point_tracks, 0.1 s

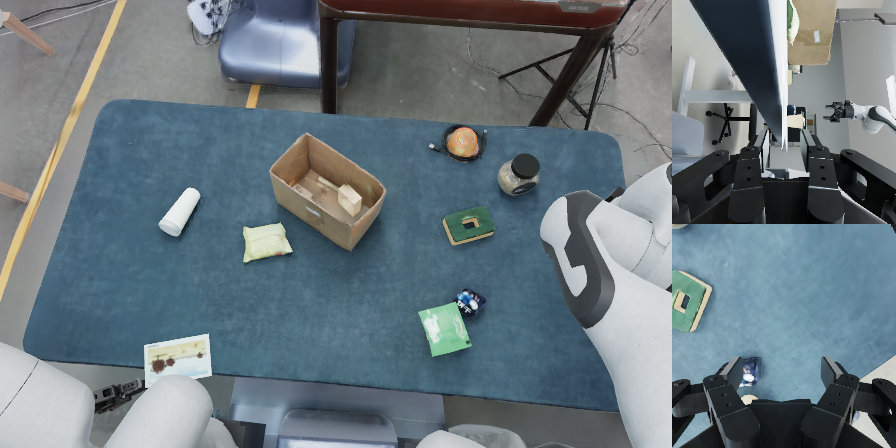R 443 78 897, -2 40 92, 70 66 -27, 70. L -432 351 1024, 91 -37 21, 4 -42 -91, 30. Camera 1087, 1 -40 -92
0: (605.3, 242.2, 0.787)
1: (551.3, 249.5, 0.909)
2: (591.4, 281.9, 0.884)
10: (78.7, 412.1, 0.999)
11: (131.3, 385.6, 1.002)
12: (139.3, 388.1, 1.047)

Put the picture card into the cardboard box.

0: (605.4, 242.1, 0.787)
1: (551.3, 249.4, 0.909)
2: (591.4, 281.9, 0.884)
10: (88.0, 407.5, 1.004)
11: (140.7, 381.2, 1.008)
12: (147.7, 383.7, 1.050)
